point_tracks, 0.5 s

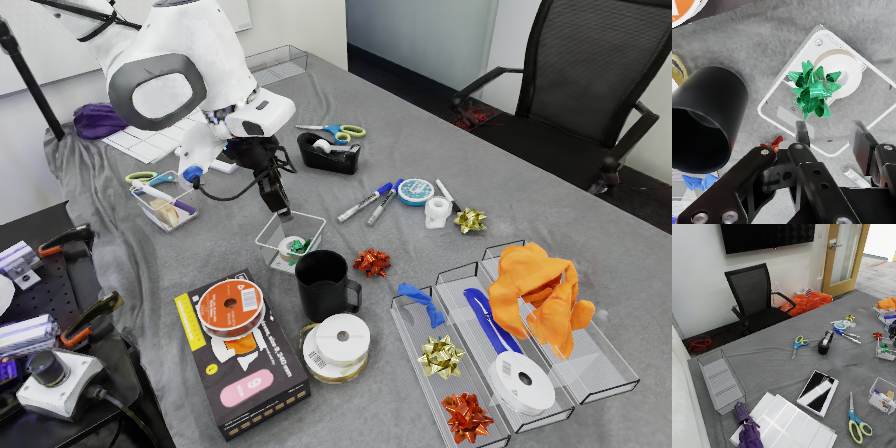R -90 -27 739, 28 71 64, -21 -61 76, 36. Camera 609, -5 -74 -67
0: (256.0, 151.0, 0.661)
1: (285.9, 218.0, 0.717)
2: (282.1, 199.0, 0.760)

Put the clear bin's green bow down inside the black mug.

0: (239.7, 154.5, 0.664)
1: (278.6, 216.8, 0.722)
2: (270.4, 200.0, 0.764)
